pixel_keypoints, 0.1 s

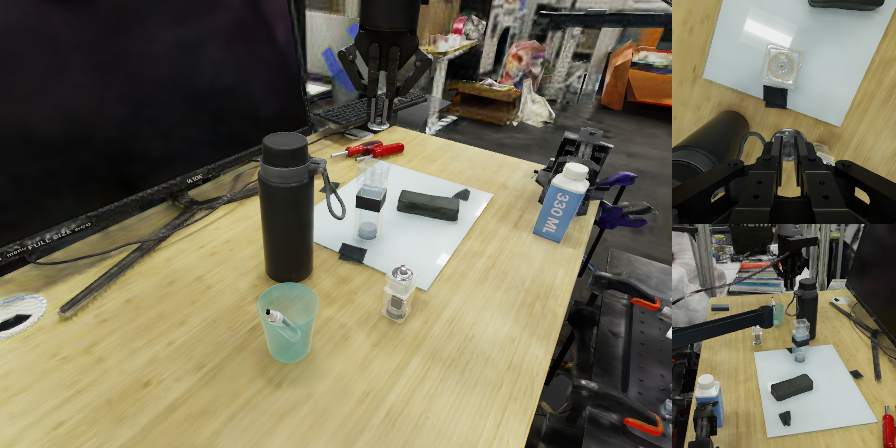R 63 -165 575, -4 83 55, 97 16 -17, 9. Camera 450, 4 -83 -56

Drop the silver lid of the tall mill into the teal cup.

R491255361481402377497405379
